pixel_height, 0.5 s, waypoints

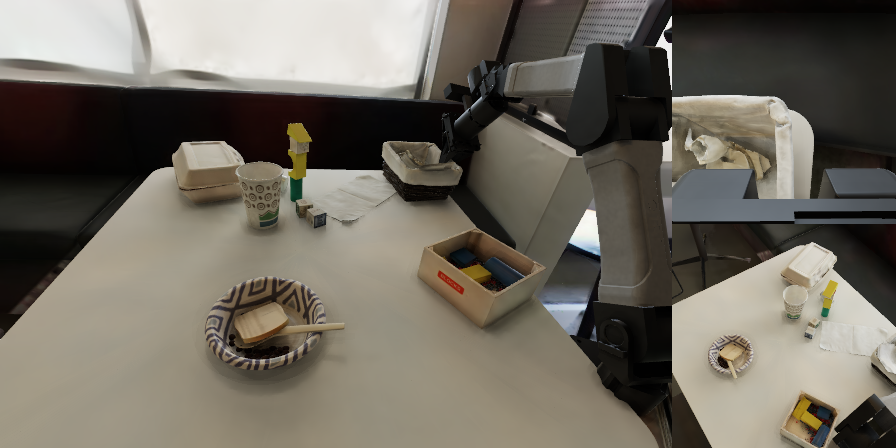R 294 298 789, -28 77 58, 96 16 24, 10. Camera 367, 3 53 85, 100 -6 0

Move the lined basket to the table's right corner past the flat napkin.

R444165066500500499535
